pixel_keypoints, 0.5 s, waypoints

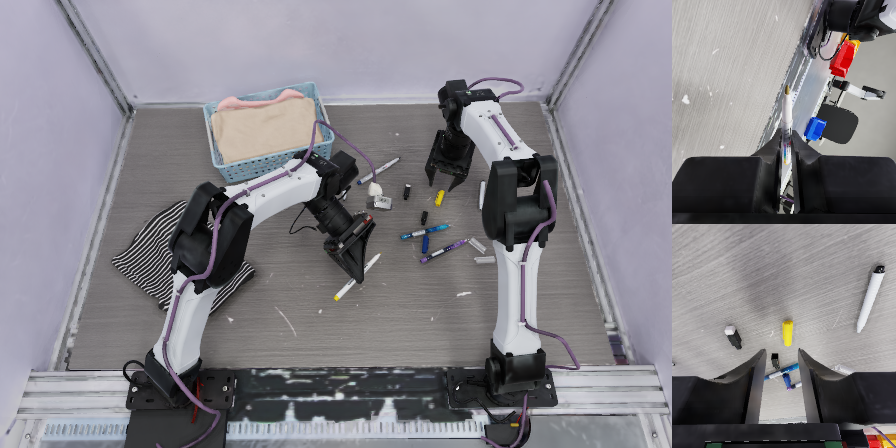R 246 -97 1074, 4 37 93, 94 30 -16, 39. L 45 98 903, 63 75 19, 36 -7 -93, 9. Camera 949, -2 -49 -87

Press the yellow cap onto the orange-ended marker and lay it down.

R616402505593435505620447503 L485509503526579500522580491
